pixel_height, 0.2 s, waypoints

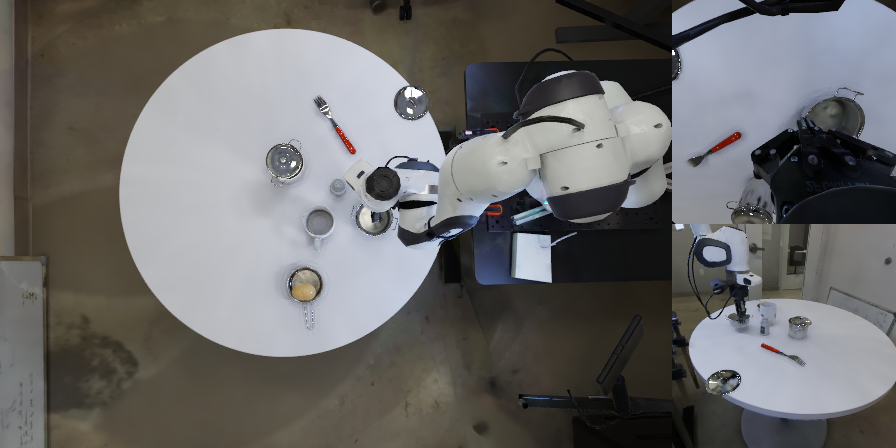R 96 1377 159, 2 100 2, 2 2 -100, 4. Camera 1430, 0 100 7, 100 0 0

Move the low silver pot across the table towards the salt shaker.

R384187064498499502496
